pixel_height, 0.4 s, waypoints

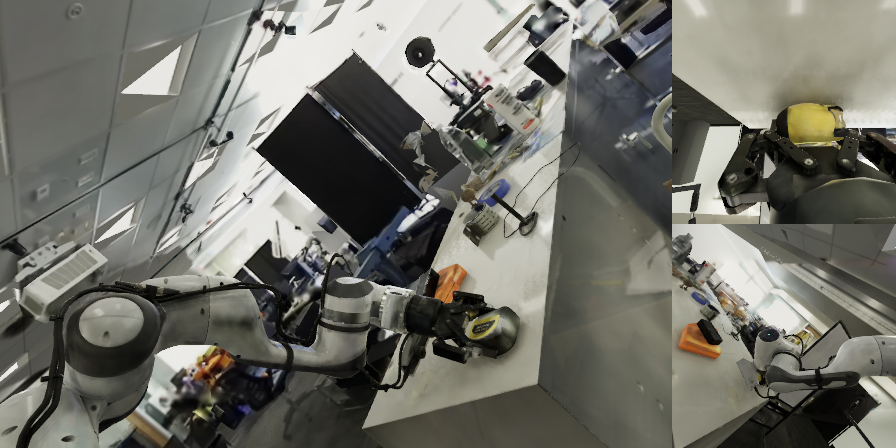R -1 391 688, 52 68 -51, 69 2 73, 82. Camera 405, -7 6 100, 67 74 0

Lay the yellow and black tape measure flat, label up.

R503328018499499496460
